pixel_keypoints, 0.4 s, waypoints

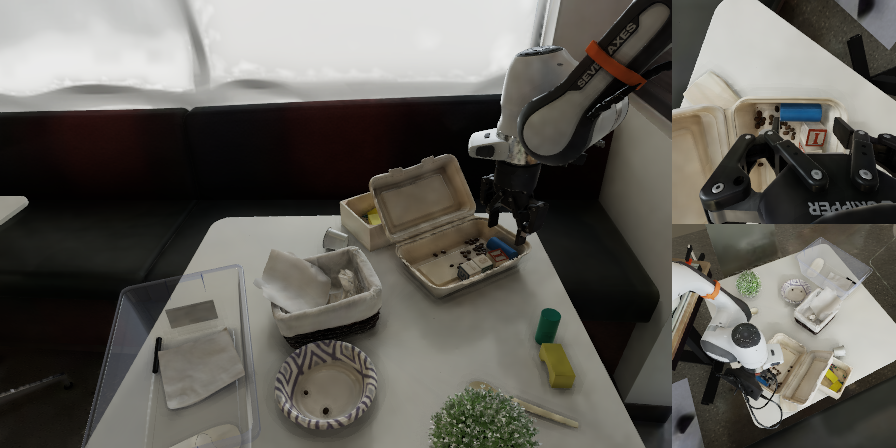R 337 18 860, 8 82 56, 44 48 -76, 70. Camera 581, -8 -83 -56

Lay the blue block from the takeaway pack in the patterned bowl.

R673437512650500508680532513
